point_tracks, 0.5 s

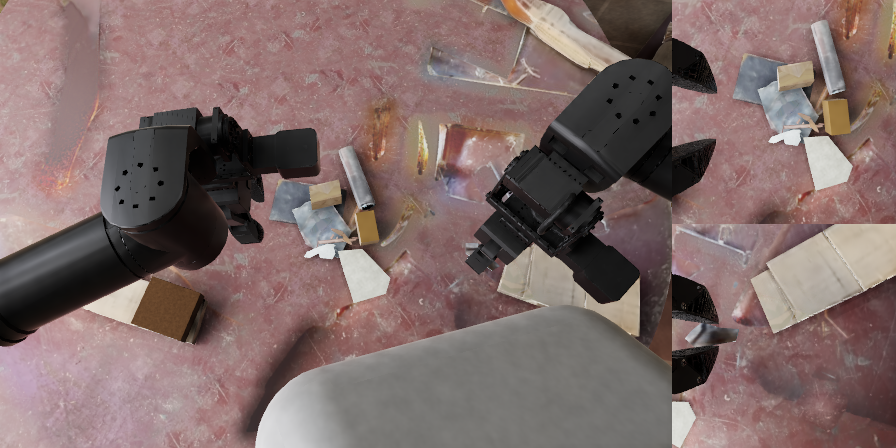R 215 44 788, 0 31 95, -71 67 -22, 22. L -112 -12 794, 18 30 94, 4 95 -31, 45. Camera 854, 0 -31 -95
0: (509.9, 229.5, 0.674)
1: (494.0, 244.9, 0.793)
2: (475.3, 264.3, 0.784)
10: (229.2, 185.3, 0.682)
11: (258.8, 237.0, 0.784)
12: (259.2, 194.6, 0.804)

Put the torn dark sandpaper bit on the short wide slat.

0: (611.8, 252.7, 0.677)
1: (574.5, 264.3, 0.795)
2: (569.6, 284.0, 0.786)
10: (322.4, 149.4, 0.730)
11: (328.7, 202.4, 0.835)
12: (321.2, 164.2, 0.854)
